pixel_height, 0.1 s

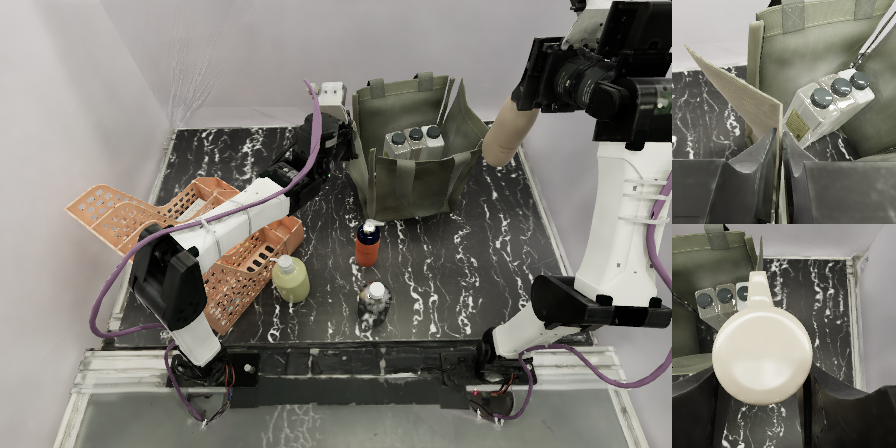R 321 401 495, -2 45 89, 100 1 2, 46. L 20 564 570, 35 18 92, 92 -23 -31, 3. Camera 846, -2 86 51, 100 2 0

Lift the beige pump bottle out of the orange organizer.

R571085470514503499455 L351133282500500500497
